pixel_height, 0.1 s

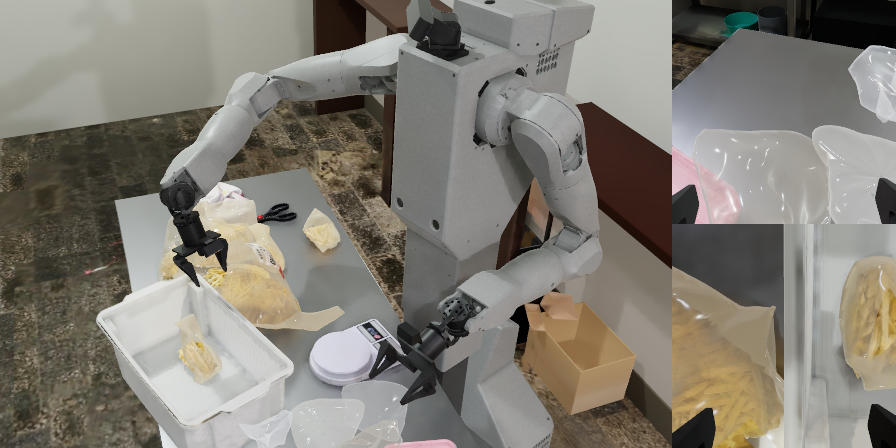R -298 1104 1401, 31 93 -20, -77 12 -63, 73. L 107 1132 1071, -71 37 -60, -64 1 77, 89. Base. Head -42 63. Camera 1315, 0 56 83, 100 0 0

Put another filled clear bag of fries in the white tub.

R217269210498500501501 B500500500
